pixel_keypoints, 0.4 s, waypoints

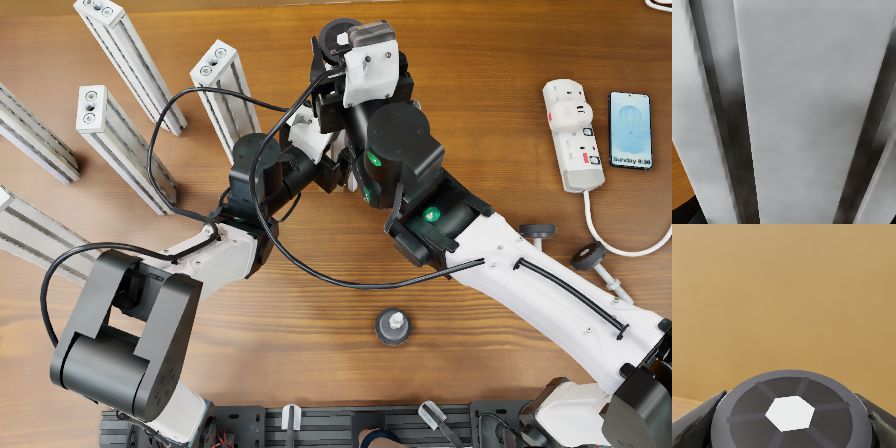R 7 -205 636, -28 -91 30, 96 -27 8, 57. L 19 -145 817, 67 -63 39, 73 64 -23, 61. Camera 911, -2 -31 -95

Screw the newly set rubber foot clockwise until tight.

R510375500486231509542233497 L455423500530370502497330498
